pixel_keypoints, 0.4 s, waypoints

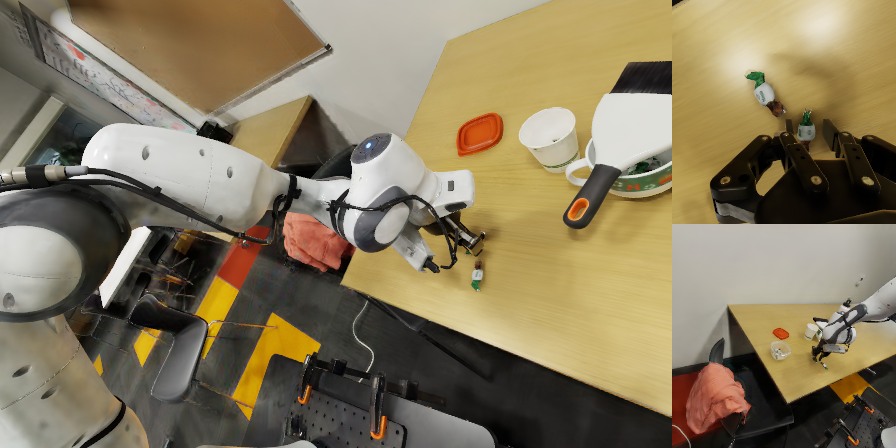R 280 45 684, 67 47 58, -38 -45 81, 40. Camera 636, -67 -45 -59

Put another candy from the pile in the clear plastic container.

R610489508640533531633525484
